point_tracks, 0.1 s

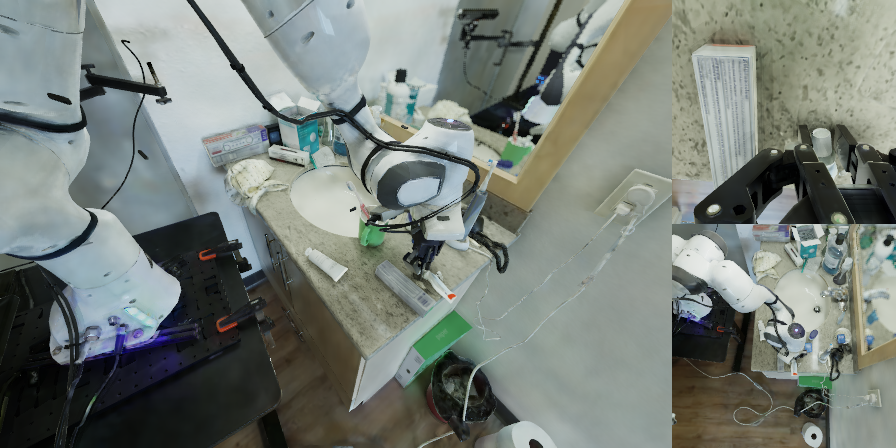R 205 113 612, 8 79 61, 76 -44 48, 27. Camera 518, 1 -72 -70
0: (428.8, 232.5, 0.539)
1: (415.5, 276.2, 0.601)
2: (427.2, 265.8, 0.623)

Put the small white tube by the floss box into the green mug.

0: (428.3, 232.4, 0.539)
1: (418.6, 273.1, 0.607)
2: (423.5, 268.6, 0.617)
